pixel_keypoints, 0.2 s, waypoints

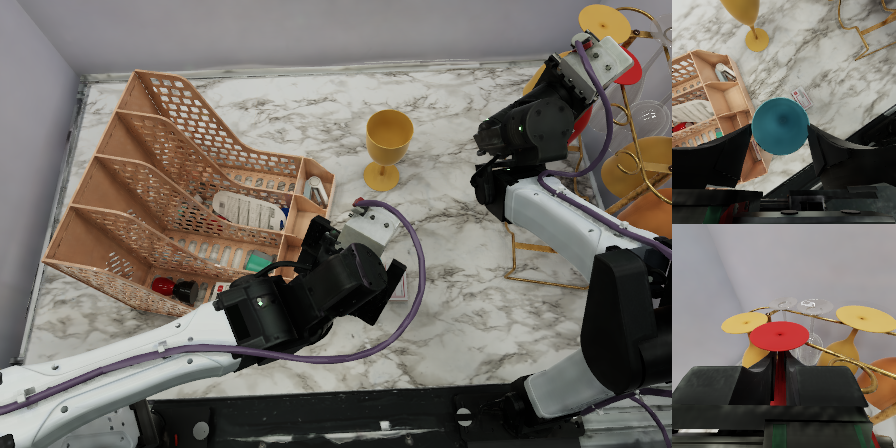R 372 -204 614, 84 -54 4, 53 81 -26, 10. L 26 70 656, 40 -34 85, 85 49 -20, 86. Camera 797, -1 -40 -92

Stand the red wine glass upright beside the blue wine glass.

R684350490748274489757289493 L476624411549584418481529426
